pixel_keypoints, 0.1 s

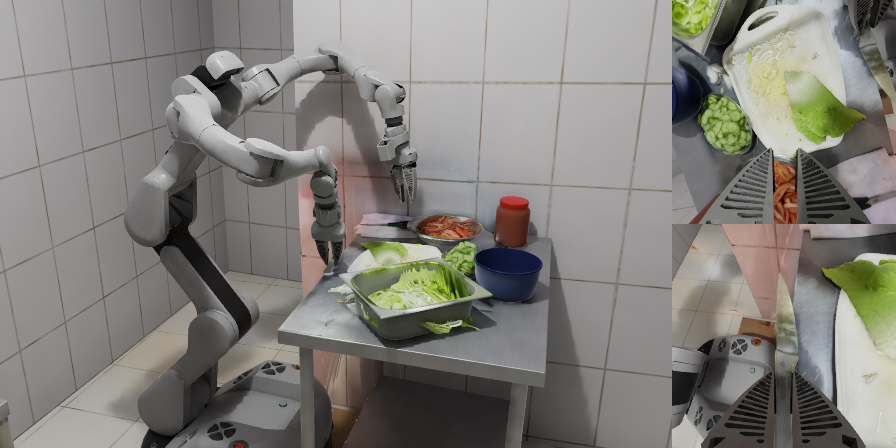R -15 116 2026, 6 74 67, 99 6 -15, 20. L 231 -85 2064, 19 95 26, -80 -1 60, 28. Camera 828, 0 -94 -34

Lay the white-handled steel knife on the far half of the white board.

R493511499490553498500554499 L564408500563461501578461498
